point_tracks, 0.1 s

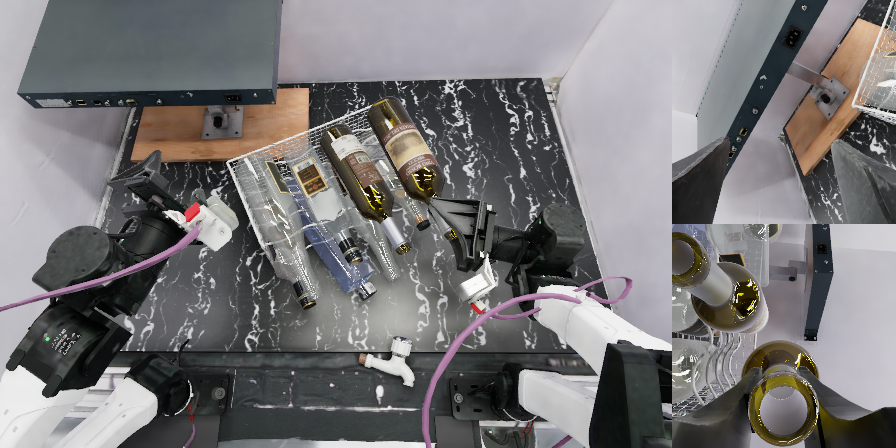R 173 -22 658, -96 -21 16, -8 -36 -93, 29. L -222 -65 544, 31 -82 47, 51 57 65, 77. Camera 789, -2 -42 -91
0: (509.0, 225.6, 0.639)
1: (434.3, 216.6, 0.681)
2: (438.9, 205.4, 0.636)
10: (131.5, 250.2, 0.487)
11: (204.3, 198.7, 0.575)
12: (151.3, 154.5, 0.512)

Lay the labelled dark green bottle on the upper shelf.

0: (503.9, 225.2, 0.656)
1: (432.4, 213.8, 0.685)
2: (434.1, 209.6, 0.666)
10: (131.5, 250.3, 0.487)
11: (204.4, 198.7, 0.575)
12: (151.3, 154.5, 0.512)
